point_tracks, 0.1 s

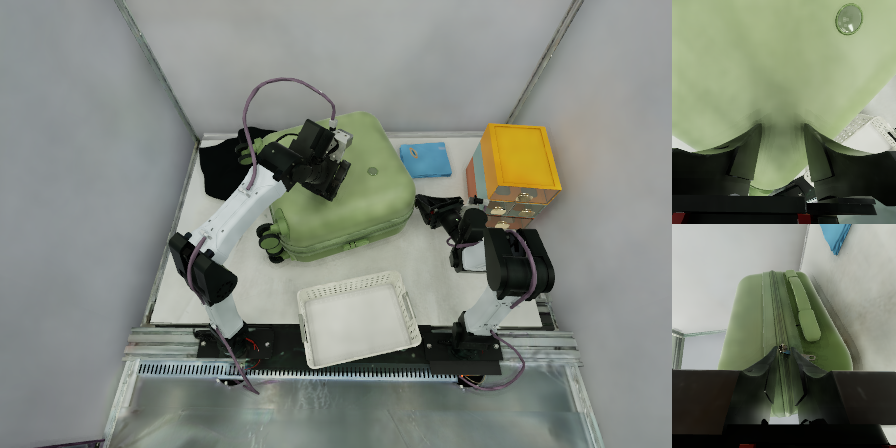R 254 -74 994, -35 -74 58, 8 59 80, 15. L -26 -95 861, 34 -5 94, 83 49 -27, 55. Camera 956, -3 -49 -87
0: (442.9, 229.1, 0.925)
1: (421.9, 195.2, 0.980)
2: (420.5, 202.8, 1.008)
10: (305.9, 184.5, 0.749)
11: (337.9, 194.0, 0.851)
12: (313.9, 180.6, 0.872)

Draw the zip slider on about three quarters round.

0: (438.4, 220.7, 0.934)
1: (418.6, 189.3, 0.997)
2: (417.8, 193.9, 1.013)
10: (305.8, 190.1, 0.763)
11: (334.8, 203.6, 0.868)
12: (311.1, 190.0, 0.889)
